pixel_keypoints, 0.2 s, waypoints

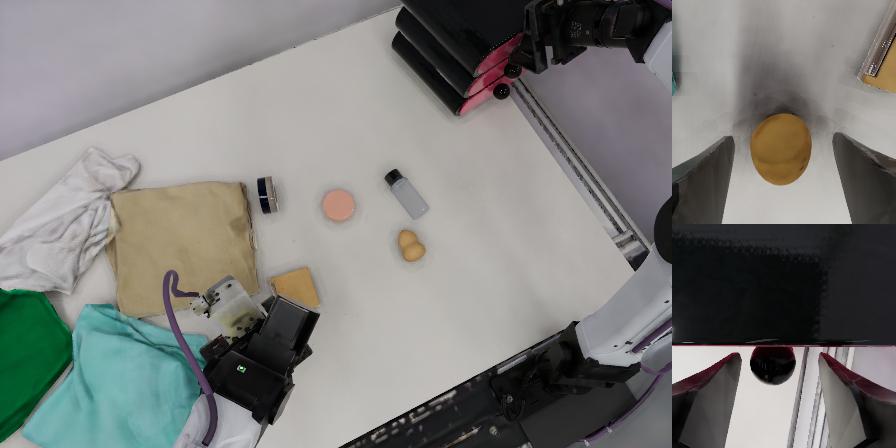R 312 -288 728, -45 -36 82, 81 -55 20, 59. L -107 206 696, -26 -1 97, 79 -57 21, 70. Camera 751, 0 -32 -95

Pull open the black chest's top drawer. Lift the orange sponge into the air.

R759240500674251501707219499 L442739500454672499408725501
